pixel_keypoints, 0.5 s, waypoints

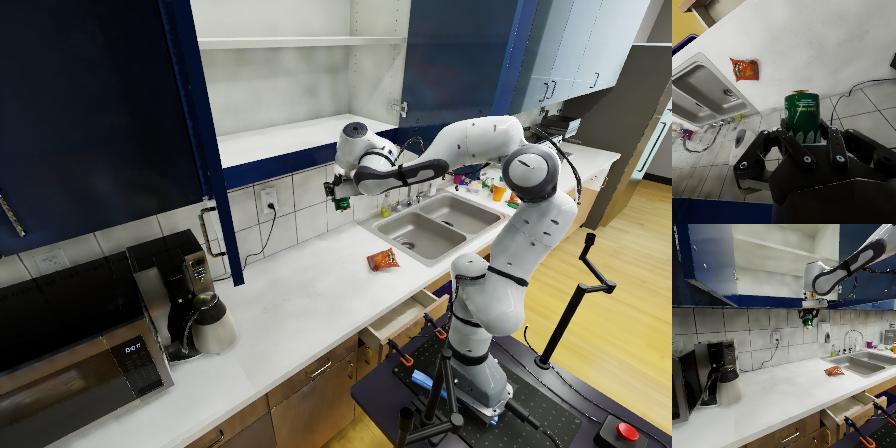R 17 -98 1186, -11 48 87, -96 17 -22, 59. Camera 994, 0 -86 -52

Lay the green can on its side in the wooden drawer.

R534483624538522574529521593
